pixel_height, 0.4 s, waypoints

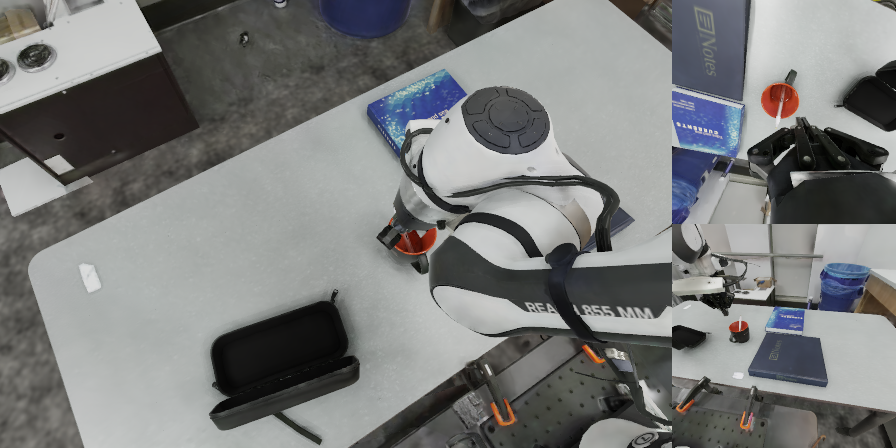R 102 612 253, -11 99 12, -68 2 -73, 0. Camera 768, 0 92 39, 100 0 0

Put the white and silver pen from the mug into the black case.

R414228112509527510523
